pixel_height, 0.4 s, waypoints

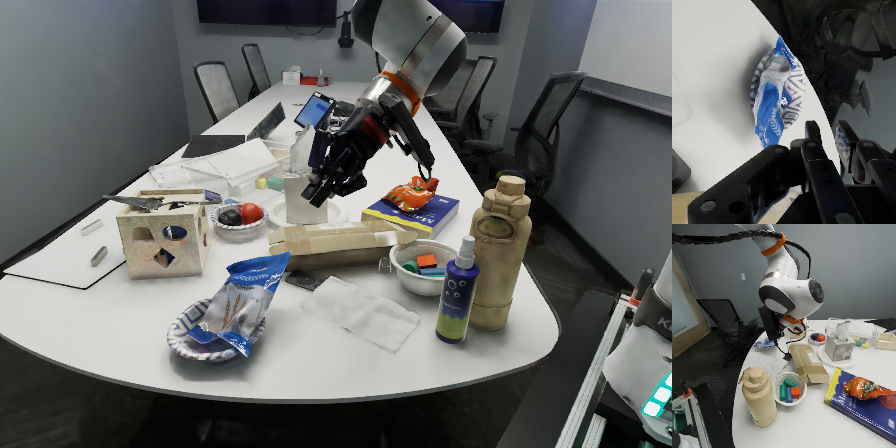R -29 242 588, -59 64 -50, -55 -77 -33, 19. Camera 467, 1 44 90, 100 -3 0

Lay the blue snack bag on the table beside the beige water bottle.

R307232146496485505508
